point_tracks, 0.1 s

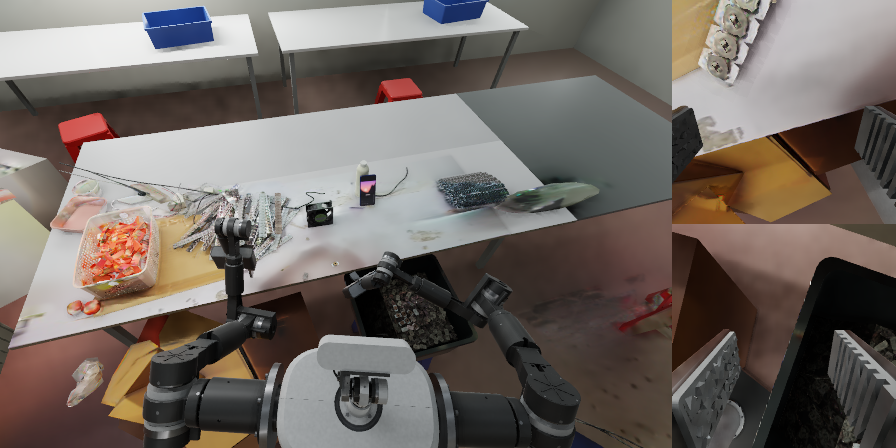R 72 257 1297, -27 27 92, 83 -43 37, 45. L -367 188 1224, -1 64 77, 100 5 -3, 80. Camera 1163, 2 -63 -78
0: (364.1, 284.2, 1.186)
1: (347.3, 291.0, 1.285)
2: (360.1, 283.1, 1.309)
10: (233.2, 255.3, 1.132)
11: (253.5, 273.7, 1.223)
12: (227.8, 272.3, 1.226)

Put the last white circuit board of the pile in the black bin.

0: (357.0, 272.4, 1.184)
1: (340.2, 279.5, 1.283)
2: (353.0, 271.8, 1.307)
10: (233.1, 255.3, 1.132)
11: (253.5, 273.7, 1.223)
12: (227.8, 272.3, 1.226)
